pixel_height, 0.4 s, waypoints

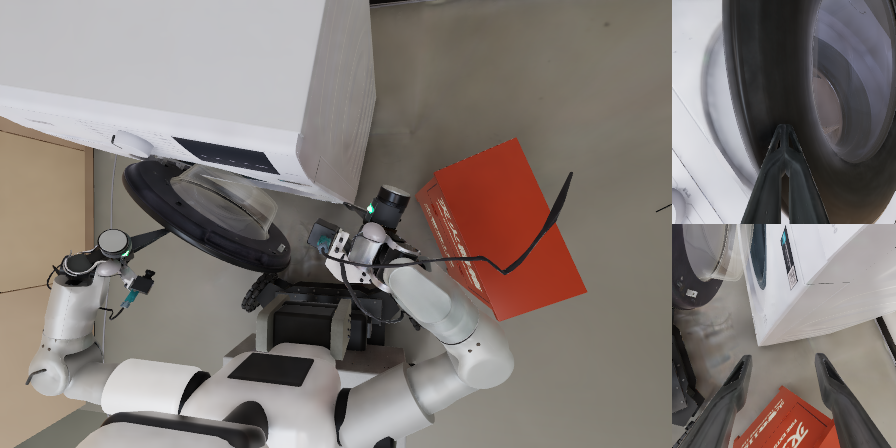R -69 469 13, -57 70 44, 39 -23 89, 41. L -449 543 -18, 56 70 43, -62 71 -34, 0. Camera 1236, -16 99 0, 99 16 0

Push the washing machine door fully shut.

R342216767500500500499 L182206694513503506500
